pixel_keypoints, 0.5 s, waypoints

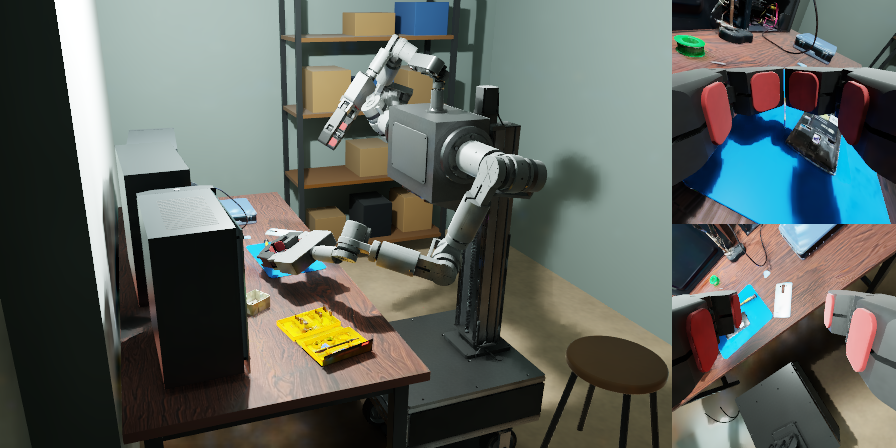R -31 -314 2350, -54 83 11, 22 1 97, 106. L -224 82 2084, -56 -2 83, 72 -50 48, 1. Camera 852, 0 -94 -34

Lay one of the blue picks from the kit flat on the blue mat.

R509339500 L452547504436542502434545505
